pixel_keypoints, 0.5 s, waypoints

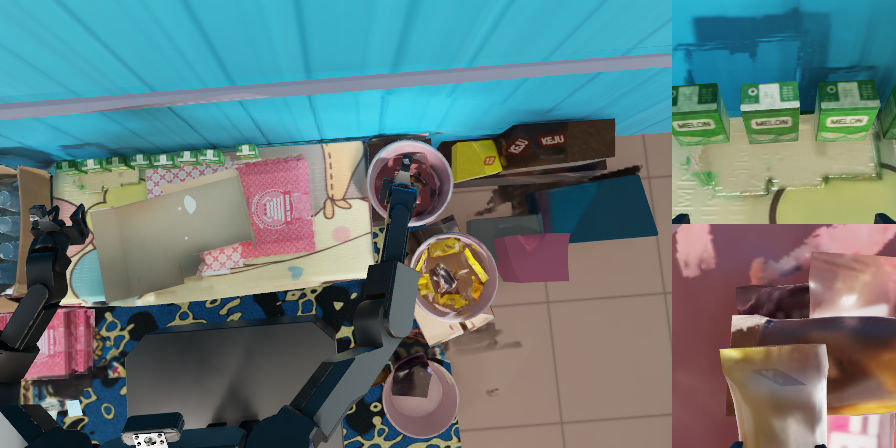R 178 -104 1385, 7 -25 97, 98 20 -2, 21. L -660 -36 1188, -6 -76 64, 100 -7 1, 59. Camera 1377, -1 -9 -100

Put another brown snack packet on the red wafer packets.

R563458500551443500569448500 L220536500253476500218480500
